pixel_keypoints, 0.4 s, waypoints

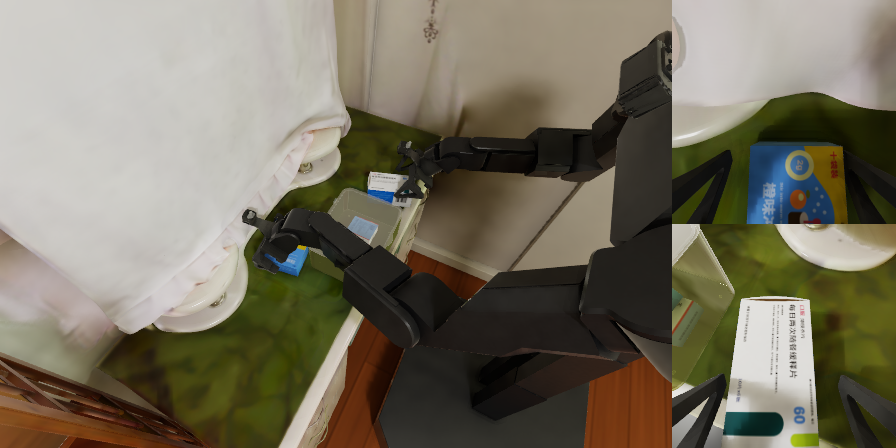R 180 -122 1014, -67 35 66, 15 -81 57, 100. L -175 65 907, -54 35 77, 32 -76 57, 99. Camera 809, 0 -59 -81

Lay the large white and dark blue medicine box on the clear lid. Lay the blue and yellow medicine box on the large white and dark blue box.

R597414509561468505563418510 L453515512443509513423567510
